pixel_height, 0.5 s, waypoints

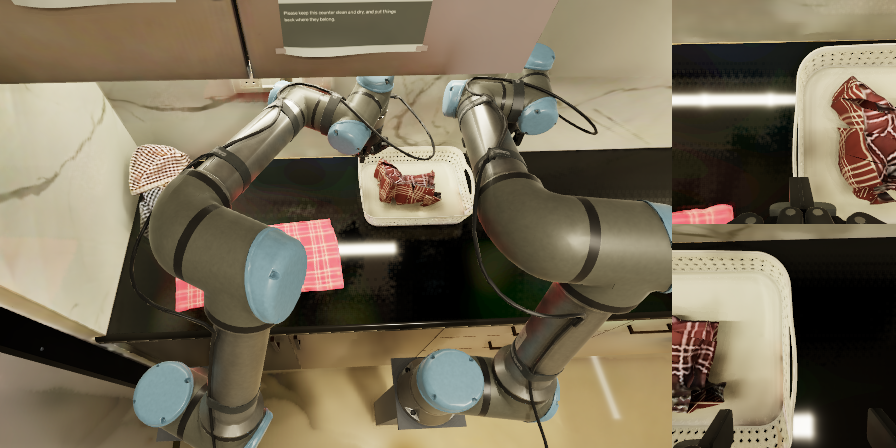R 421 839 696, 0 100 -1, 100 0 4, 88. L 80 837 681, -1 99 14, 100 1 4, 0. Camera 1024, 1 87 49, 100 -1 0

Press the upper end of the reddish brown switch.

R484155186 L325113265560503495499
